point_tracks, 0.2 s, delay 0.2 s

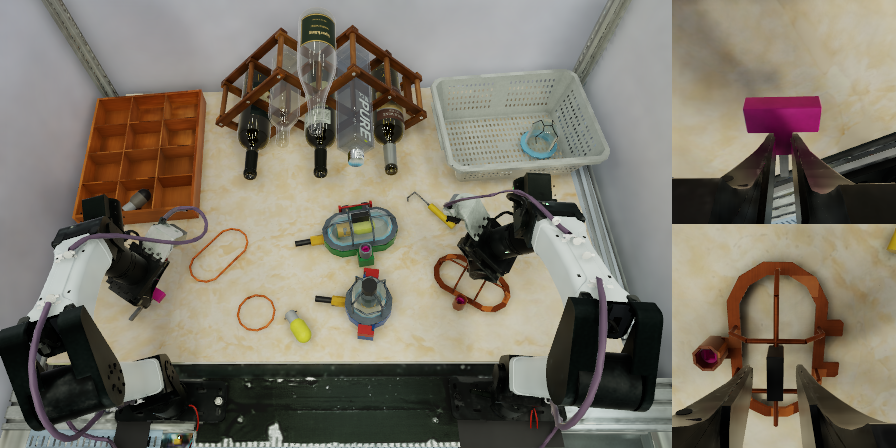R 272 81 956, -43 23 87, 54 -71 46, 31. L -373 146 963, 12 37 92, 85 45 -29, 12. Camera 957, -4 -48 -87
0: (523.3, 254.7, 0.851)
1: (470.6, 275.6, 0.944)
2: (481.4, 255.9, 0.967)
10: (112.5, 283.1, 0.852)
11: (151.4, 302.9, 0.958)
12: (139.5, 294.9, 0.967)

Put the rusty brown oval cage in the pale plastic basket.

0: (522.6, 256.1, 0.856)
1: (470.9, 276.4, 0.950)
2: (481.6, 257.4, 0.972)
10: (112.5, 283.2, 0.852)
11: (149.2, 301.4, 0.960)
12: (141.7, 296.4, 0.966)
